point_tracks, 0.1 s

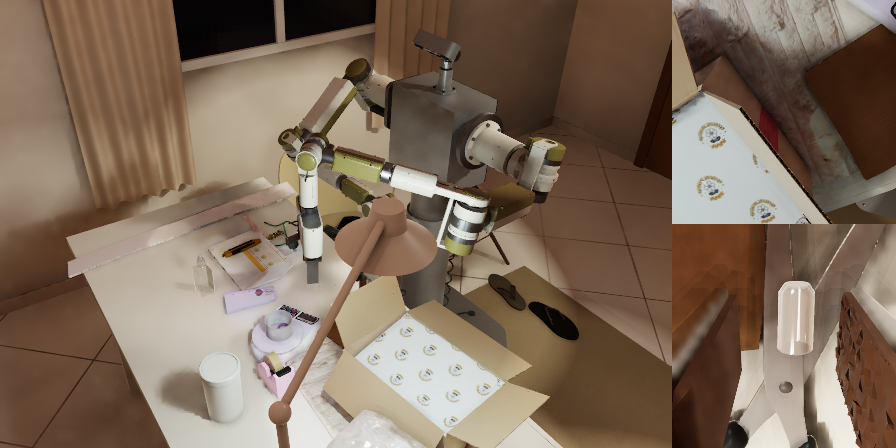R 95 210 1937, 0 83 56, -61 -44 66, 28. L -63 106 1527, 0 83 56, -16 -56 81, 83. Camera 1292, 0 -83 -56
0: (367.5, 260.6, 1.870)
1: (371.5, 295.1, 1.921)
2: (361.7, 287.2, 1.953)
10: (309.4, 227.1, 1.459)
11: (307.9, 254.6, 1.569)
12: (313.1, 280.4, 1.485)

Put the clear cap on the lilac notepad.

0: (367.6, 262.3, 1.874)
1: (369.2, 294.8, 1.933)
2: (364.1, 290.7, 1.950)
10: (309.2, 226.6, 1.457)
11: (307.7, 254.1, 1.567)
12: (313.0, 280.1, 1.483)
